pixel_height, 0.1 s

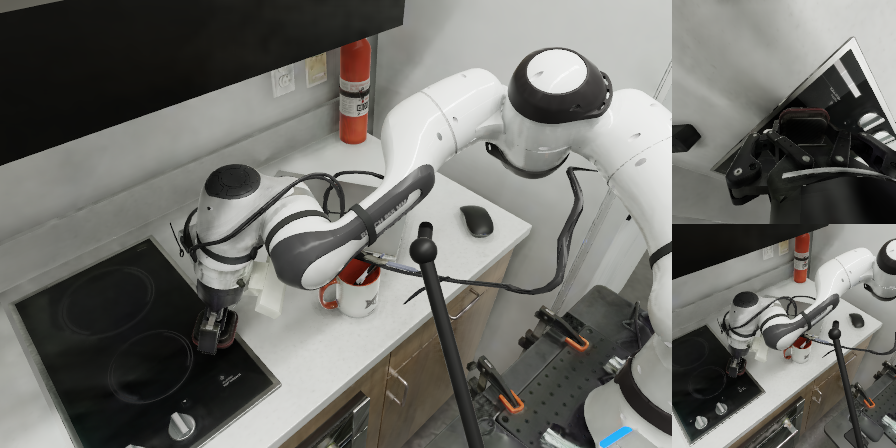R -214 698 485, -24 97 0, -6 -2 -100, 75. Camera 741, 0 67 74, 100 0 0

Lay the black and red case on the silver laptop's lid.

R220324061501498496460
